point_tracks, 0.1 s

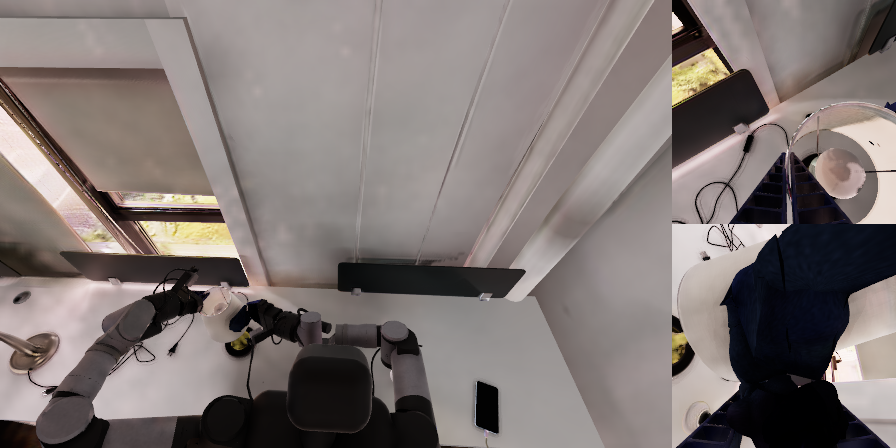R -317 319 1078, -88 -7 47, -13 -92 -38, 54. L -458 245 1035, 33 -5 94, 84 46 -27, 6. Camera 1293, 0 -68 -73
0: (275.6, 317.7, 1.021)
1: (252.6, 318.4, 1.092)
2: (247.8, 302.2, 1.064)
10: (178.6, 303.4, 0.922)
11: (209.6, 295.1, 1.032)
12: (204.3, 291.2, 1.039)

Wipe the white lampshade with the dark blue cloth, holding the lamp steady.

0: (276.0, 320.5, 1.031)
1: (251.8, 317.2, 1.093)
2: (249.5, 309.4, 1.080)
10: (179.2, 303.8, 0.923)
11: (209.7, 295.4, 1.033)
12: (205.7, 292.4, 1.038)
